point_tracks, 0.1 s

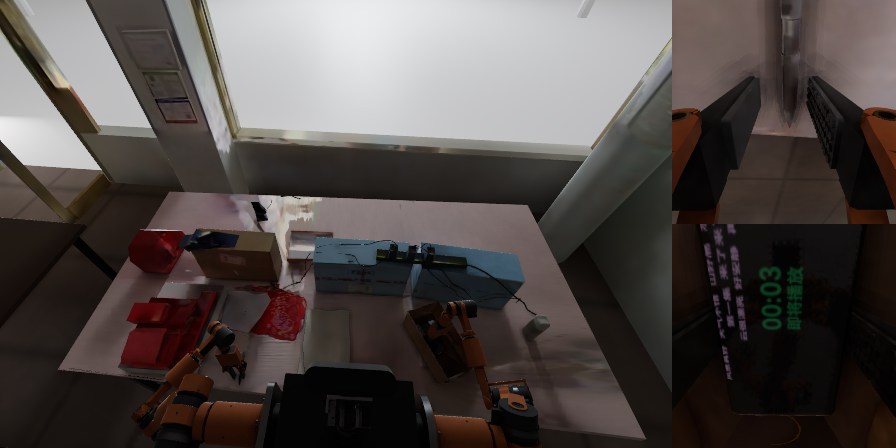R 444 543 1391, 0 67 74, 93 -28 24, 69. L -420 652 1295, 9 82 57, 100 -9 -3, 32. Camera 1419, -1 -66 -75
0: (438.2, 330.7, 1.301)
1: (423.5, 344.8, 1.380)
2: (439.8, 337.6, 1.402)
10: (230.7, 359.4, 1.227)
11: (244.5, 374.7, 1.294)
12: (232.7, 375.6, 1.296)

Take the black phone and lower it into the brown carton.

0: (438.1, 331.2, 1.303)
1: (425.0, 344.2, 1.385)
2: (437.9, 338.5, 1.402)
10: (230.7, 359.5, 1.228)
11: (244.9, 374.7, 1.295)
12: (232.5, 375.6, 1.296)
